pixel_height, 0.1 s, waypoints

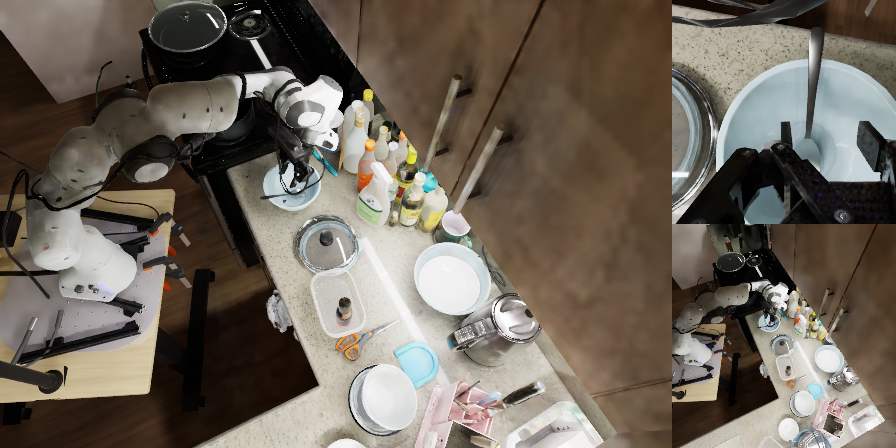R -132 1122 750, -40 86 -30, -61 0 80, 56. Camera 1185, 1 88 47, 100 -2 0

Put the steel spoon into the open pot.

R286181057500502499473
